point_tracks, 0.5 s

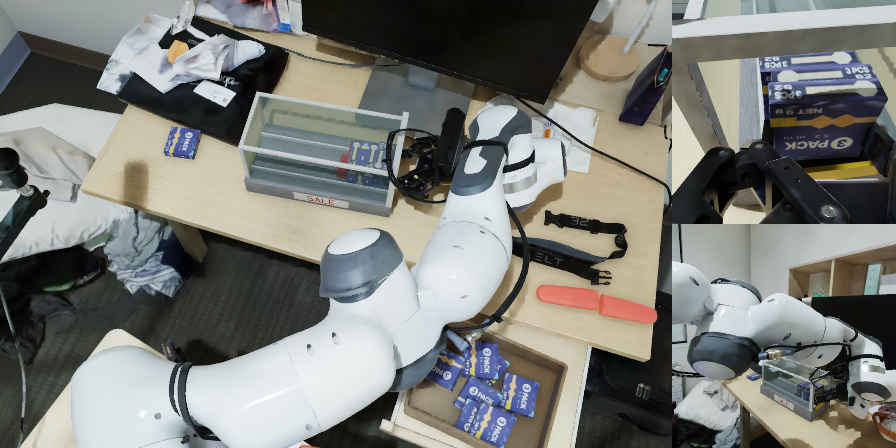R 115 -116 1208, -83 -1 56, 30 -85 43, 65. Camera 1122, 0 -43 -90
0: (445.0, 166.0, 1.141)
1: (385.7, 185.1, 1.190)
2: (396.5, 152.1, 1.227)

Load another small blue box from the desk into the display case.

0: (444.4, 168.0, 1.149)
1: (385.4, 185.8, 1.198)
2: (396.3, 152.8, 1.233)
